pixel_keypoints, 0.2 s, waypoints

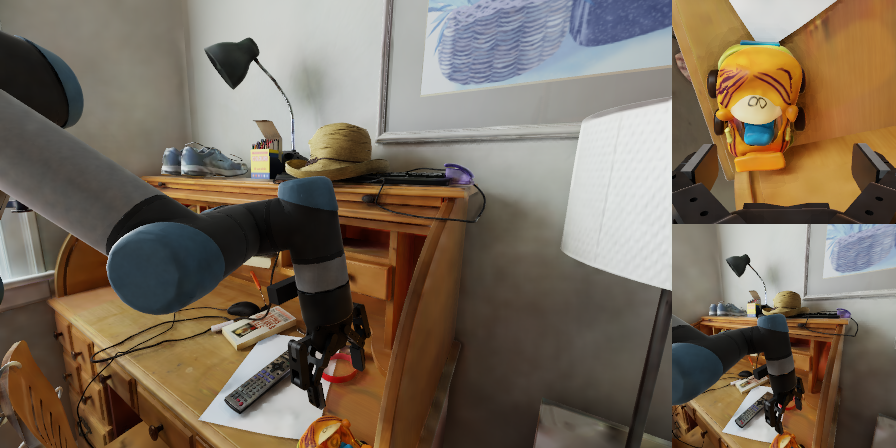R 6 236 410, 16 98 12, 67 -20 71, 83. Camera 444, 1 -98 -18

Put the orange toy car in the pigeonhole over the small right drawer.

R499637447479797426529728451
